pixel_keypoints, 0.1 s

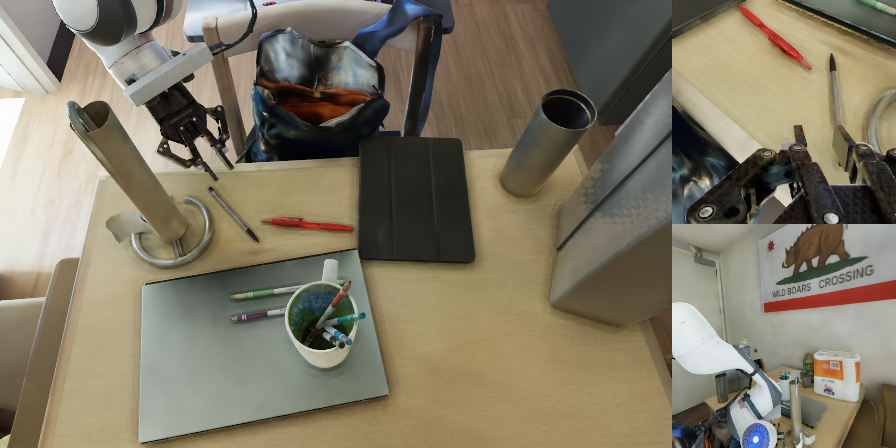R -202 -95 747, 52 77 36, -72 63 -31, 29. Camera 667, -1 -45 -89

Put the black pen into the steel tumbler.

R332340499389418492362445491
